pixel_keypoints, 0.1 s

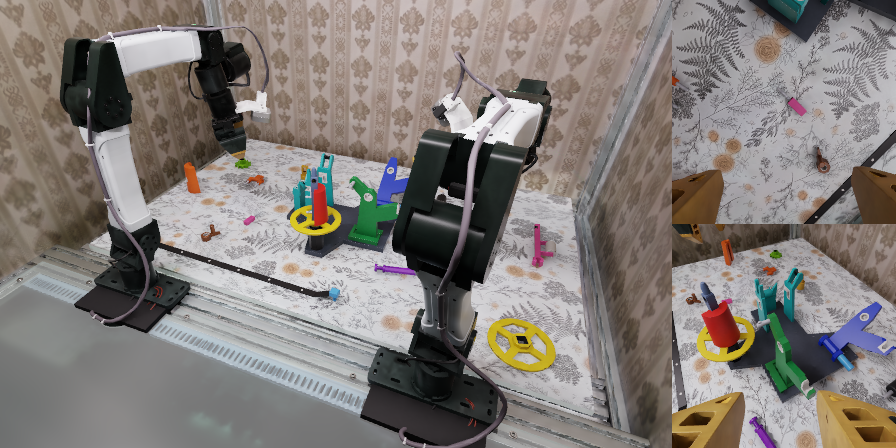R 166 -119 727, -57 -3 82, 77 -38 52, 39. L -231 -182 938, 20 77 61, 26 56 -79, 72. Camera 598, 0 -82 -58

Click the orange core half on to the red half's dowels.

R646393500578412498601397502 L373315524395395528392375519
